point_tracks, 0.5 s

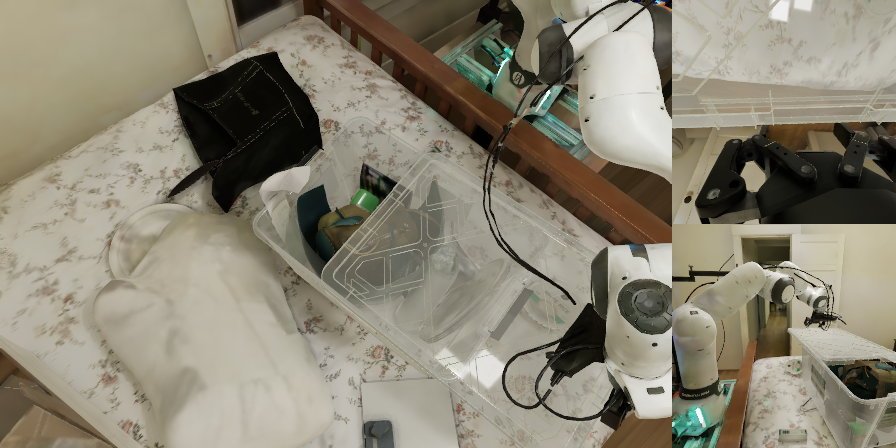R 519 313 836, 36 62 70, 65 -70 29, 88. Camera 1123, 0 -45 -89
0: (633.3, 373.0, 0.752)
1: (613.1, 425.1, 0.820)
2: (641.8, 376.3, 0.851)

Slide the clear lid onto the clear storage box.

0: (603.1, 349.6, 0.766)
1: (583.9, 400.7, 0.837)
2: (612.5, 353.0, 0.868)
